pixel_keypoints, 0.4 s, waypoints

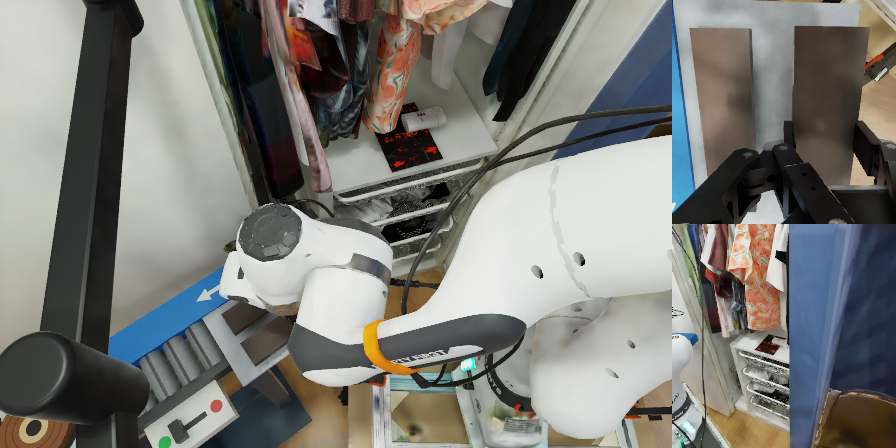R -69 163 779, 0 46 89, 61 71 -36, 45. Camera 968, 0 -45 -89

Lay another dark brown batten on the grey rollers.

R453607501455631492463648510
